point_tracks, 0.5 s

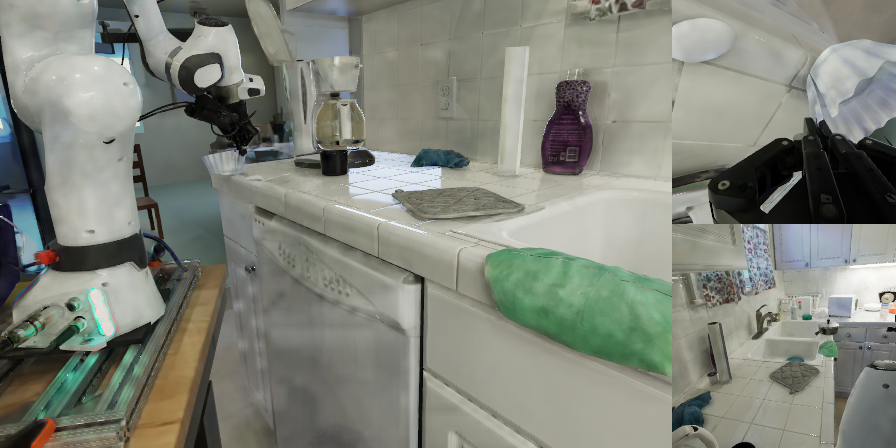R -262 -205 1138, 1 68 73, -87 -35 34, 2. Camera 185, -5 -96 -29
0: (233.3, 112.4, 1.050)
1: (245.1, 151.5, 1.135)
2: (238.7, 149.2, 1.142)

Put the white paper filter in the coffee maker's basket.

0: (241.5, 71.1, 1.014)
1: (252.3, 114.7, 1.099)
2: (246.3, 112.7, 1.106)
